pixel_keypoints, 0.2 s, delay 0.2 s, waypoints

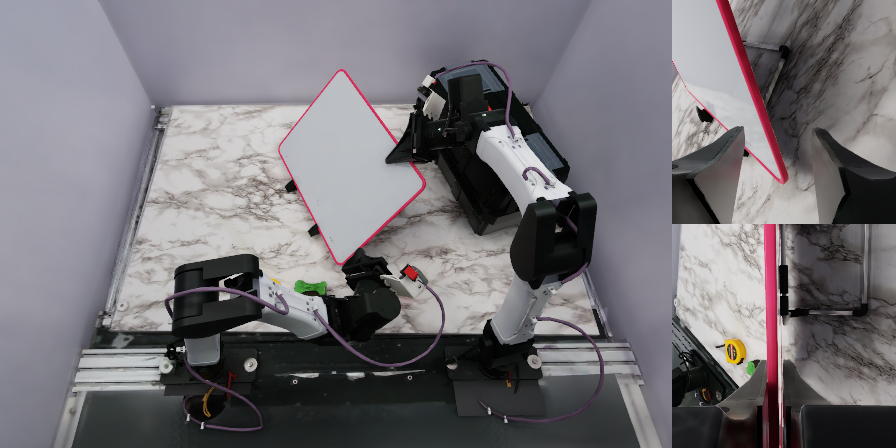R 128 -148 931, -75 0 66, 66 11 75, 5. L 72 79 929, 33 -68 65, 59 69 43, 44. Camera 946, 0 -51 -86

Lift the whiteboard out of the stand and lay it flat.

R607390500555399503560401497 L524626502537556489517541487
